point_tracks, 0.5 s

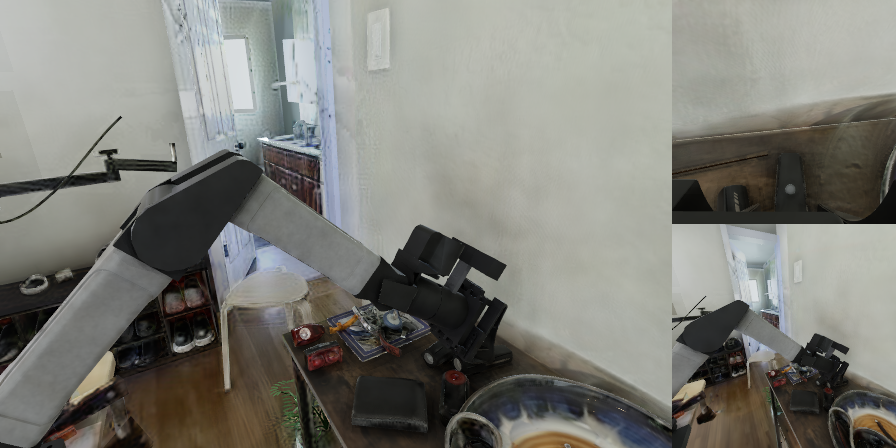R 228 203 580, 82 38 43, 33 30 -90, 50. Camera 438, -6 -94 -33
0: (423.7, 330.1, 0.528)
1: (462.3, 336.7, 0.611)
2: (491.7, 362.8, 0.549)

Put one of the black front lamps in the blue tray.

0: (431.2, 337.5, 0.536)
1: (468.0, 343.9, 0.619)
2: (497.6, 370.4, 0.557)
